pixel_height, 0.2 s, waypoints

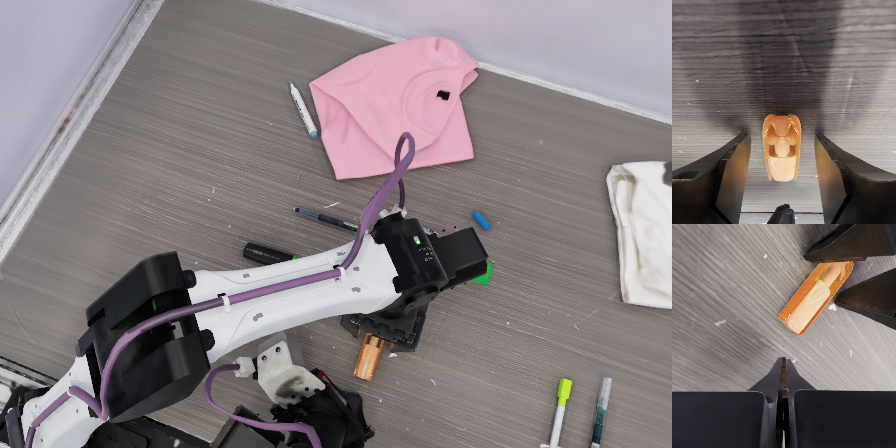R 17 700 19, 19 75 63, 77 -51 38, 0. L 52 725 104, -1 100 0, 94 1 -34, 48. Camera 740, 0 94 34, 100 1 0

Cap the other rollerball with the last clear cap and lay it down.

R351407078501501501500 L381332035501500498501
